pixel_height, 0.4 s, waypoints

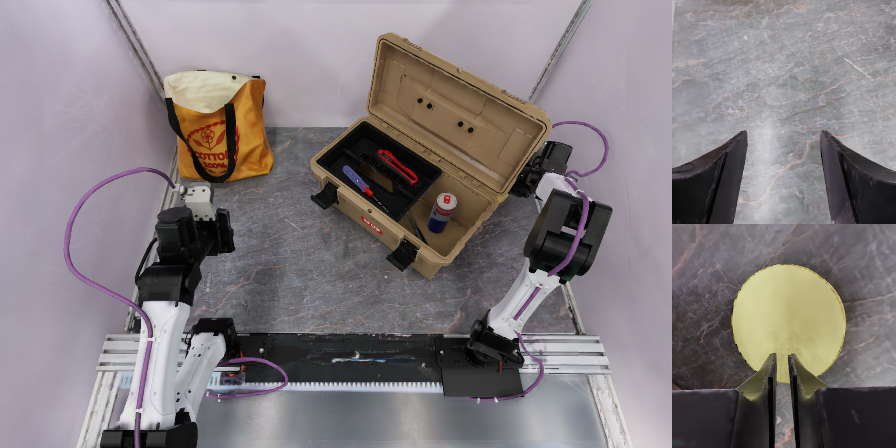R 449 889 616, -9 72 69, 90 36 -26, 9. L -295 742 399, 0 55 84, 100 0 0, 56. Camera 954, -2 87 49, 100 3 0

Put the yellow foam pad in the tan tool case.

R498184064503501500499 L217230213500500500501
